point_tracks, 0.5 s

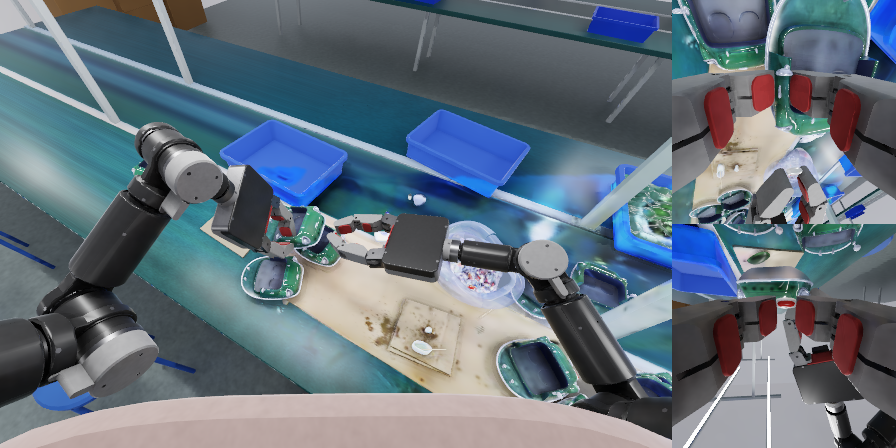R -5 23 723, -87 -11 47, -40 73 -56, 20. L -124 44 768, 29 37 88, 16 -93 34, 14. Base. Camera 808, 1 -61 -79
0: (379.3, 239.8, 0.667)
1: (337.1, 227.2, 0.735)
2: (330.6, 239.2, 0.712)
10: (266.8, 223.7, 0.662)
11: (290.7, 234.8, 0.774)
12: (287.9, 246.7, 0.763)
base: (0.000, 0.000, 0.000)

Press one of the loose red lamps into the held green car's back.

0: (377.3, 240.0, 0.671)
1: (335.6, 227.4, 0.740)
2: (329.1, 239.4, 0.717)
10: (266.8, 223.7, 0.662)
11: (290.6, 234.9, 0.774)
12: (287.9, 246.6, 0.763)
